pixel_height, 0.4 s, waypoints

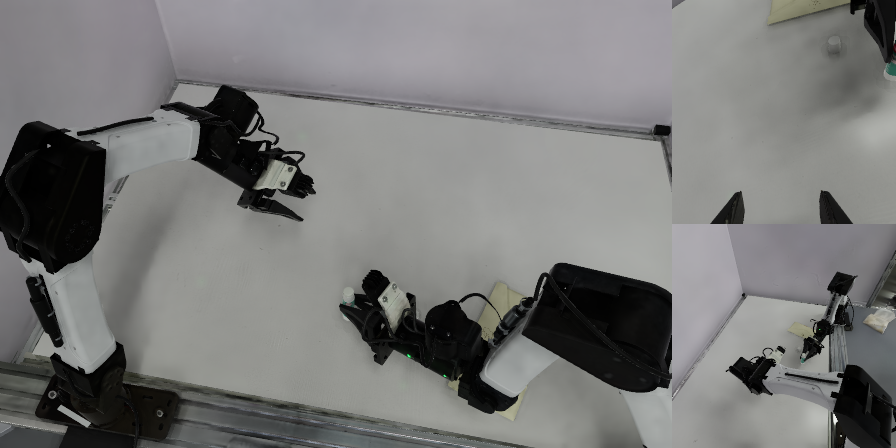R 20 782 419, -80 16 58, -59 -1 -81, 18. L -60 718 574, 76 64 -10, -42 35 -84, 47. Camera 863, 0 80 59, 100 0 0

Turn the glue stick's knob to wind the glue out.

R354303082502502500482 L284212153467492488501
